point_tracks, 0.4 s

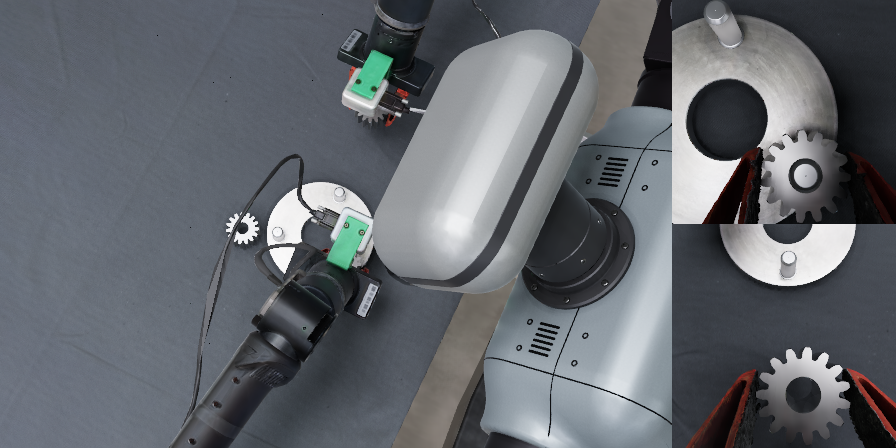R 47 -146 1224, -22 65 73, -89 -43 11, 42. L 10 52 1239, 22 -22 95, 90 43 -11, 42. Camera 1242, 0 -24 -97
0: (400.2, 28.1, 1.137)
1: (396.6, 115.9, 1.221)
2: (351.4, 94.7, 1.228)
10: (321.5, 293.5, 1.125)
11: (366.6, 277.0, 1.235)
12: (321.9, 255.3, 1.242)

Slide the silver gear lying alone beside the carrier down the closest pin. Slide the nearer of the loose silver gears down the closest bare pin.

0: (393.0, 44.0, 1.132)
1: (374.6, 123.8, 1.219)
2: (359.9, 117.0, 1.221)
10: (323.1, 292.5, 1.123)
11: (374.2, 278.7, 1.233)
12: (317.6, 250.9, 1.242)
